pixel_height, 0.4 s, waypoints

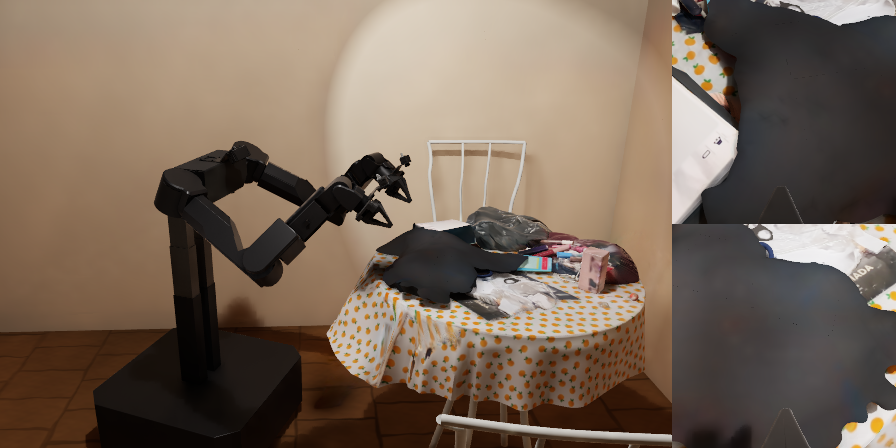R 150 612 1673, 80 59 -10, -12 -1 -99, 0. L 231 608 1894, 65 59 -48, -57 -3 -82, 0. Base. Camera 792, 0 34 94, 100 0 0

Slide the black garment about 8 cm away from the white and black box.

R417244117501498511500 L428224126502499513500
